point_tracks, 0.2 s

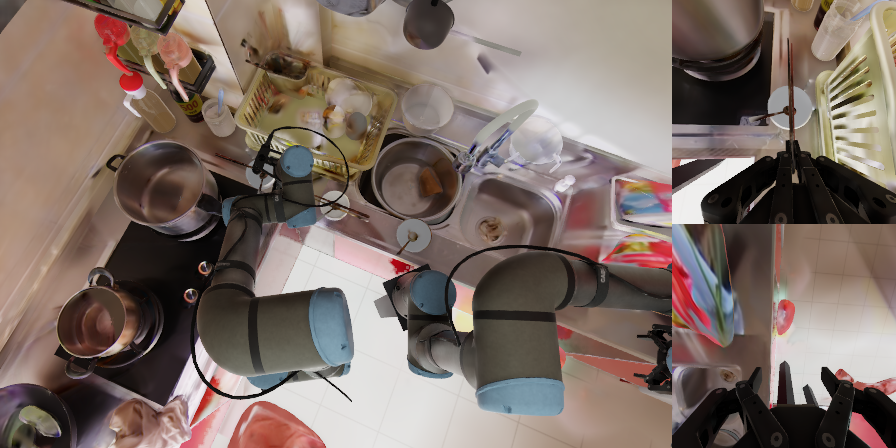R 738 323 894, -4 27 96, -31 91 -27, 88. L -176 -146 1150, -30 -1 96, 37 -92 10, 6. Camera 1171, 0 -26 -97
0: (685.7, 360.5, 0.778)
1: (640.6, 334.5, 0.908)
2: (636.9, 379.1, 0.879)
10: (286.2, 172.6, 1.036)
11: (281.4, 173.5, 1.152)
12: (278.2, 181.2, 1.149)

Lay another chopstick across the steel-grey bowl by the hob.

0: (685.7, 360.5, 0.778)
1: (640.5, 334.5, 0.908)
2: (636.8, 379.1, 0.879)
10: (286.1, 173.0, 1.036)
11: (280.9, 174.5, 1.152)
12: (278.5, 180.3, 1.150)
